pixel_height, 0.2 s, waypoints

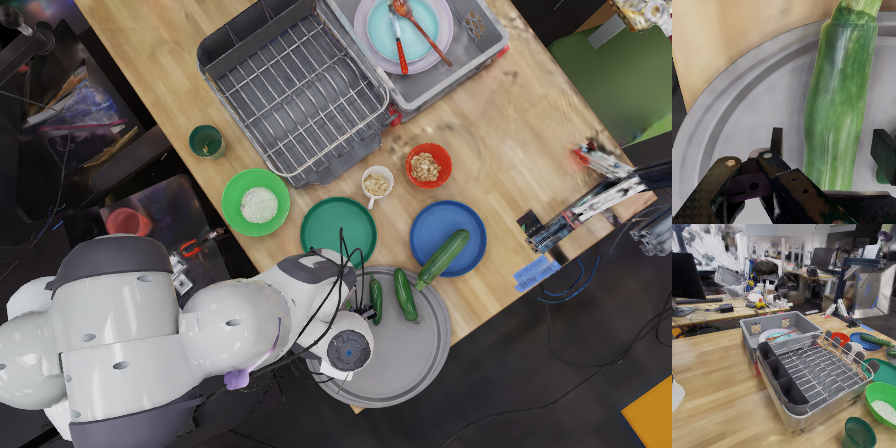R 19 1102 -148, 0 100 1, 88 -1 47, 68. Camera 1140, 0 100 7, 100 0 0

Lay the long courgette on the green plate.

R349318018499500501499
